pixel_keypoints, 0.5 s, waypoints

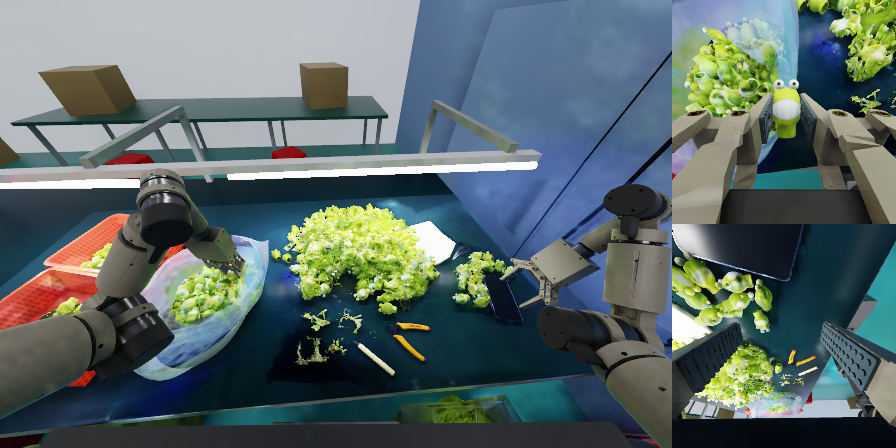R 493 193 611, -37 70 60, 2 66 -75, 76. L -281 132 597, 0 62 79, 99 10 -7, 26. Base. Head 0 41. Camera 679, 0 -75 -66

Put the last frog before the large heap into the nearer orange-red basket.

R716565500 L299521498334558503318560488
